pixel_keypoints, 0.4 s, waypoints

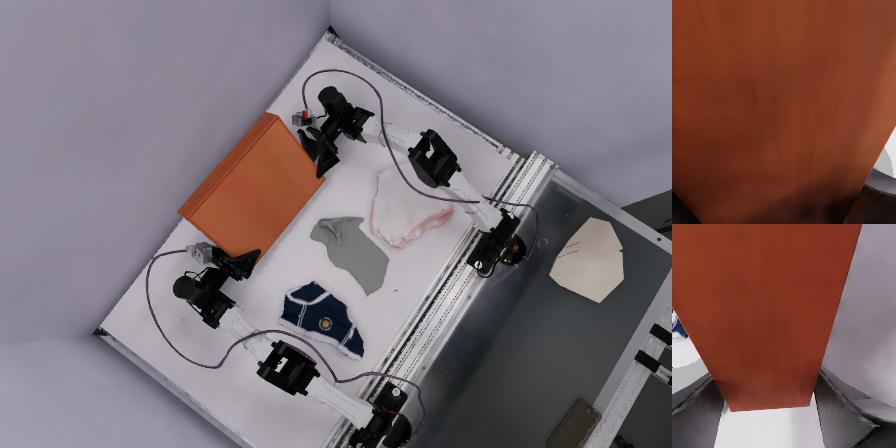R -70 -155 1357, -60 78 -15, -64 -36 68, 59. L -236 66 1299, 58 -80 15, 65 34 -68, 53. Camera 1394, 0 -18 -98

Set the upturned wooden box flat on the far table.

R501368486474413494474417482 L389590503415536511415536497
